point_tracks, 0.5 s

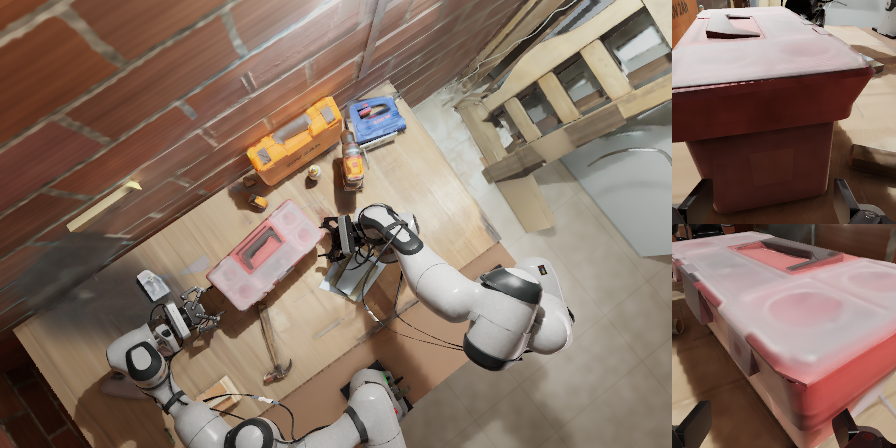R -67 63 1292, -89 18 43, -15 -98 11, 90. L -394 252 1279, 78 -42 47, 50 86 -7, 89. Camera 1373, 0 -8 -100
0: (348.1, 236.7, 1.240)
1: (318.8, 258.3, 1.286)
2: (314.3, 226.7, 1.297)
10: (185.6, 317.2, 1.223)
11: (227.6, 312.5, 1.275)
12: (212.1, 284.3, 1.282)

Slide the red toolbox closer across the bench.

0: (353.2, 260.9, 1.214)
1: (321.9, 281.5, 1.256)
2: (317.7, 248.9, 1.265)
10: (185.6, 317.2, 1.223)
11: (227.6, 312.6, 1.275)
12: (212.1, 284.3, 1.282)
